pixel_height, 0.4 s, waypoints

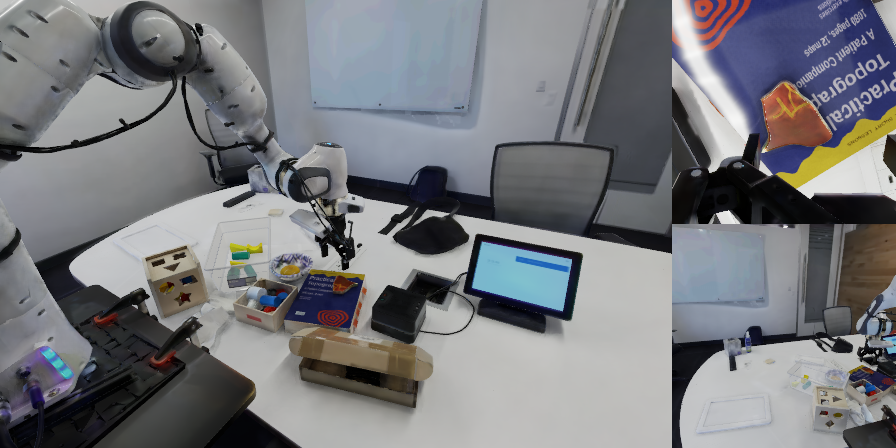R -23 531 797, 0 100 -2, -64 2 77, 88. Camera 660, -2 45 89, 100 4 0

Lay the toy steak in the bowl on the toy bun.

R341272099501485501499
